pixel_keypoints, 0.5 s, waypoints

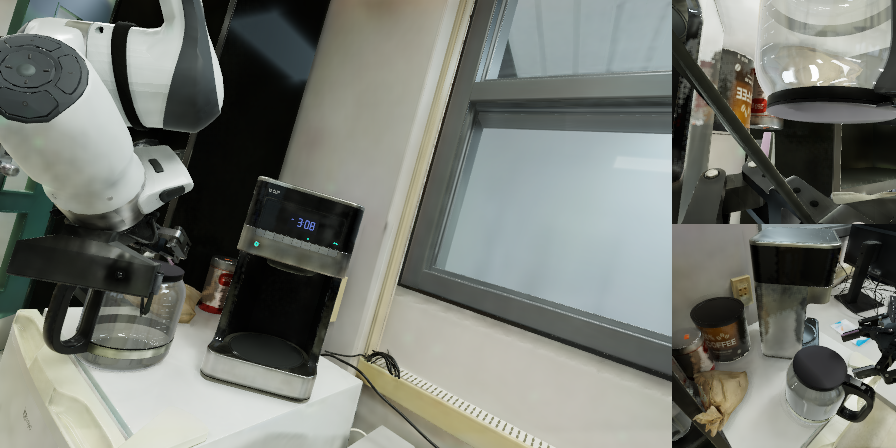R -304 48 524, -26 46 85, -96 -22 -18, 87. Camera 304, 28 -96 2

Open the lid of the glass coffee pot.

R285489492343554494268534492
